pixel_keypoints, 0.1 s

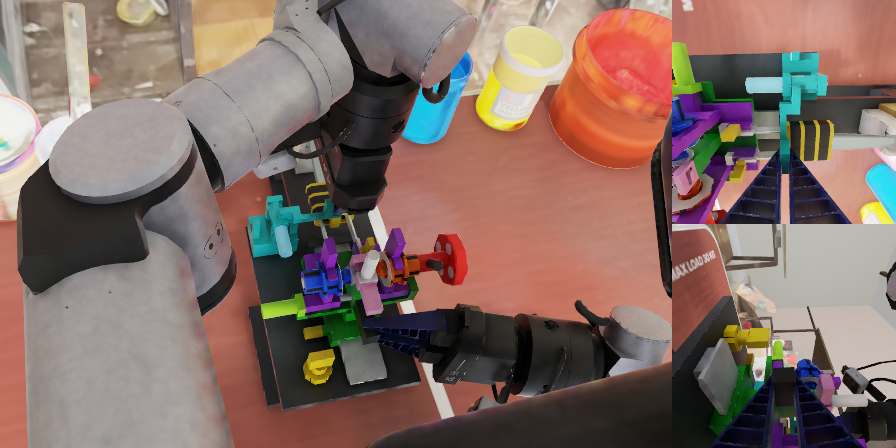R 37 113 713, -99 -9 -10, 14 -53 -83, 20. L -1 -20 762, -21 54 82, -24 -84 50, 8. Camera 856, 14 -53 -83

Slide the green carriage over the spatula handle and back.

R647689490536683478540673501 L524373500497462498501487502
